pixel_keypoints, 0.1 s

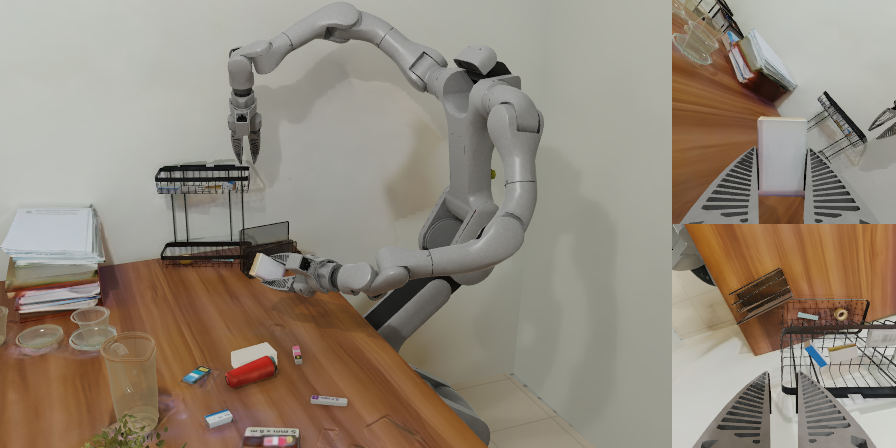R -279 -205 2255, -2 76 65, -100 2 -5, 34. L -171 123 1884, -74 -3 68, 30 -91 29, 60. Camera 932, 0 -94 -34

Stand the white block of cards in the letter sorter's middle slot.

R410359501421406501404407501 L467575500441551499432589501
